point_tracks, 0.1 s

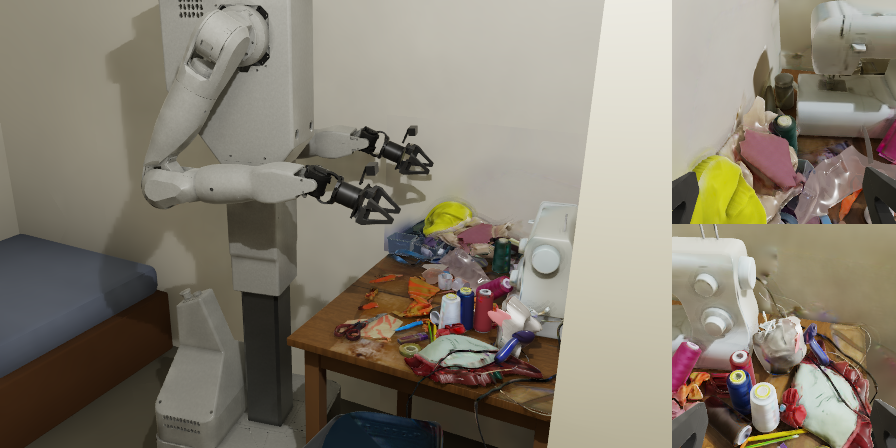R 139 -24 1686, 91 40 -13, -27 32 -91, 89. L 288 -178 2136, 90 42 -12, -28 35 -89, 90. Base. Camera 894, 0 -94 -34
0: (348.1, 195.5, 1.702)
1: (396.4, 207.8, 1.735)
2: (387.8, 221.5, 1.637)
10: (392.9, 151.8, 2.151)
11: (424.9, 172.1, 2.087)
12: (430.4, 162.5, 2.185)
base: (0.000, 0.000, 0.000)

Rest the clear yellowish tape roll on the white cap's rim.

0: (348.1, 195.6, 1.702)
1: (396.3, 207.9, 1.735)
2: (387.7, 221.6, 1.637)
10: (392.9, 151.8, 2.151)
11: (424.9, 172.2, 2.087)
12: (430.4, 162.5, 2.185)
base: (0.010, 0.002, 0.000)
